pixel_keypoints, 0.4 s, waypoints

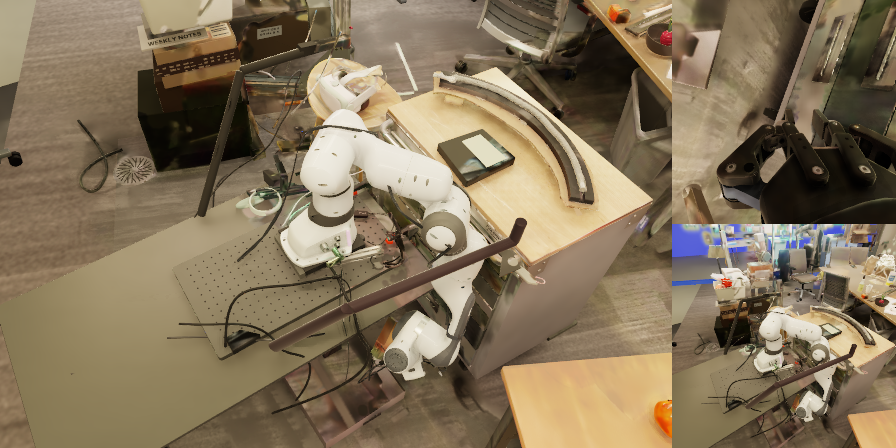R 269 390 1907, 30 6 95, 45 -89 -8, 32. Camera 1239, 0 -62 -78

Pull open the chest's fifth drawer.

R577629551582612547587598540
